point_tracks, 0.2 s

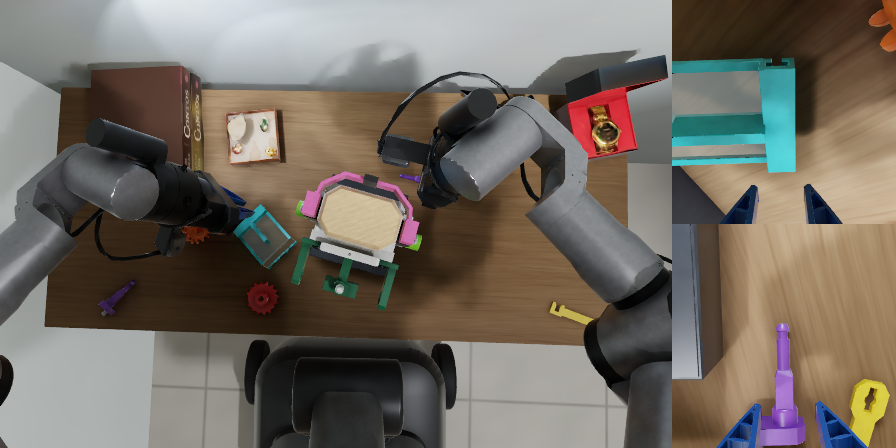R 162 -83 813, -12 3 99, 25 -97 6, 28. L -160 -30 815, 44 12 89, -63 -66 40, 23. Camera 858, -4 -6 -100
0: (453.3, 166.1, 0.694)
1: (424.9, 189.8, 0.812)
2: (431.3, 163.3, 0.814)
10: (197.4, 195.1, 0.708)
11: (238.6, 199.3, 0.824)
12: (252.1, 215.0, 0.807)

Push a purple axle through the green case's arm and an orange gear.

0: (451.9, 167.3, 0.701)
1: (424.0, 191.0, 0.818)
2: (430.5, 164.4, 0.821)
10: (197.3, 195.0, 0.709)
11: (238.6, 199.3, 0.824)
12: (252.0, 215.0, 0.807)
